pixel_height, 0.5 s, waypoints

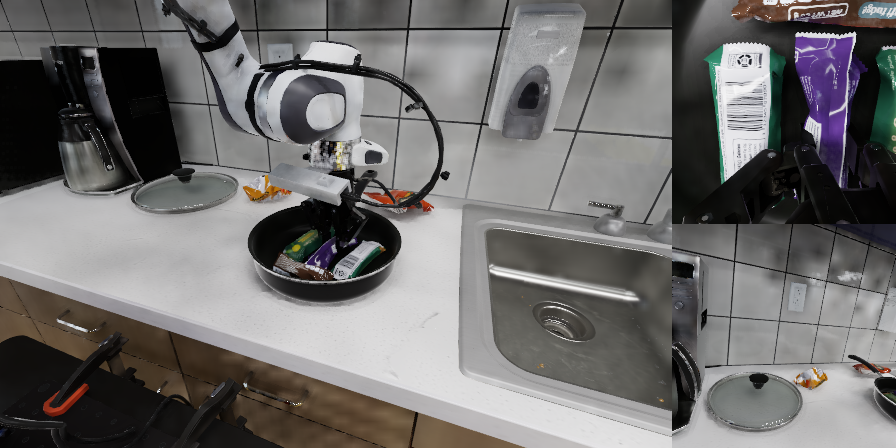R -2 338 539, 0 100 0, -83 0 55, 27. Camera 362, 0 47 88, 100 -1 0

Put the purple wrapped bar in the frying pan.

R333246023500502500473
